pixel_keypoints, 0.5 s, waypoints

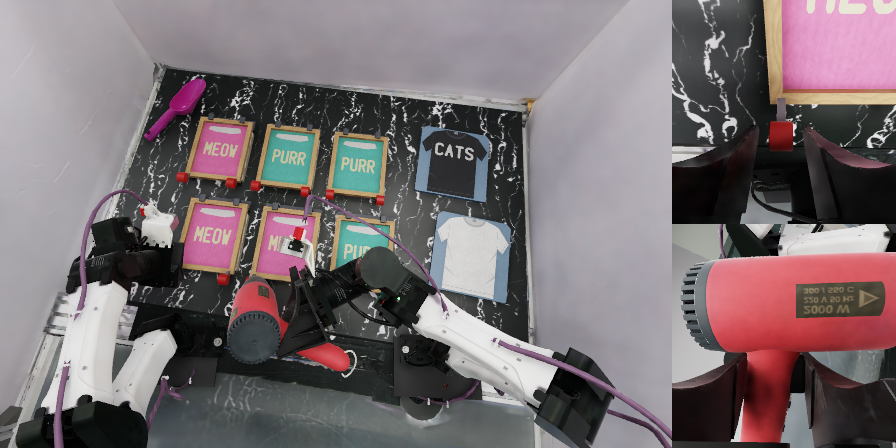R -86 179 530, -90 40 -16, -22 -11 97, 54. L -392 117 796, 2 0 100, 99 12 -2, 47. Camera 856, 1 -30 -95

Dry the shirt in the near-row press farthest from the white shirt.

R518621496452683514449660480 L294587438344576447311570448
